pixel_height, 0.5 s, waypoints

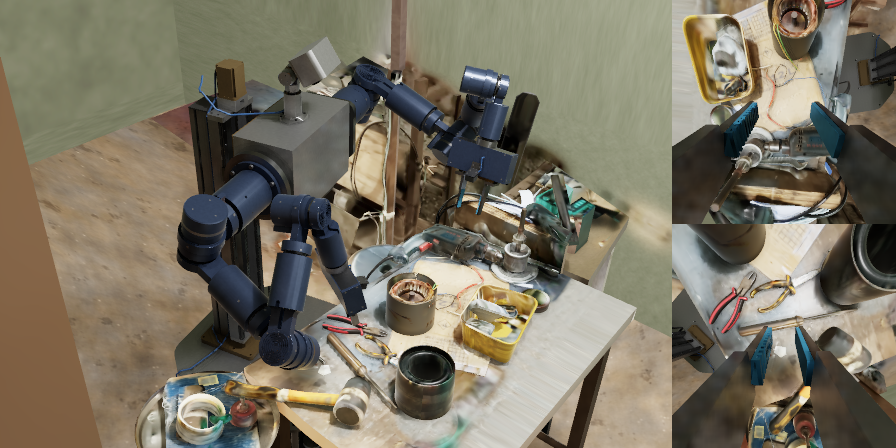R 36 1135 1297, 22 97 10, 36 2 -93, 22. L 337 1055 1624, -21 94 -28, -80 0 60, 51. Base. Head 5 58. Camera 1295, 0 56 83, 100 0 0

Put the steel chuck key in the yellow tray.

R326321131497485515509 L469206240
